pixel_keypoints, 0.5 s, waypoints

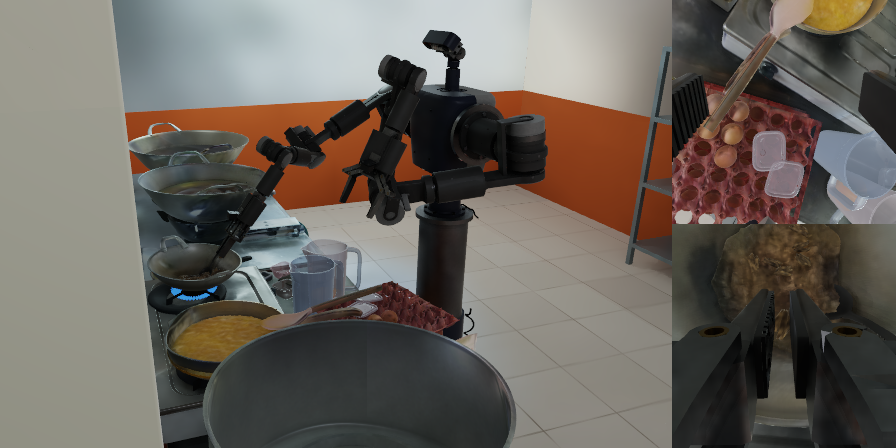R -341 82 1859, -56 83 2, -44 -32 84, 8. L 46 -33 1473, -42 89 16, -75 -44 49, 75. Camera 950, 0 -94 -34

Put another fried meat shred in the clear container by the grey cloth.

R442409523427462531424460527 L541411500
